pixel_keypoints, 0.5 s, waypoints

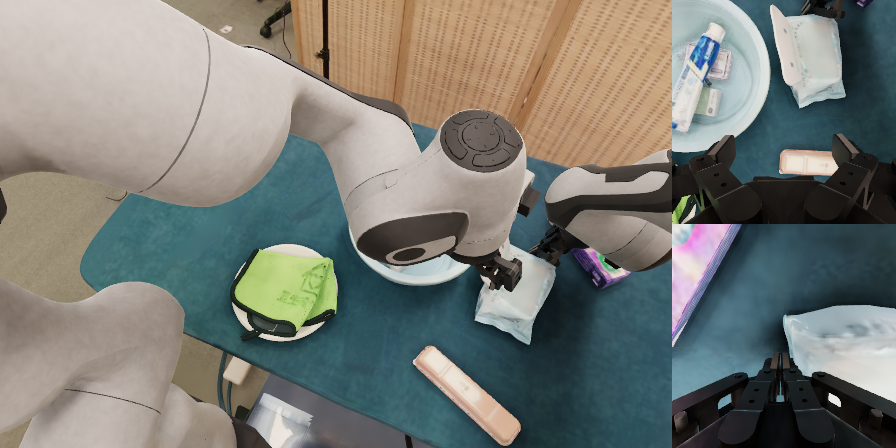R 410 57 914, -25 41 88, -52 71 -48, 1. L 198 64 679, 22 42 88, 76 50 -43, 85. Camera 823, 0 -55 -83

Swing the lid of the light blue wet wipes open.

R749520488706550488704558491 L634515501662591500601537501
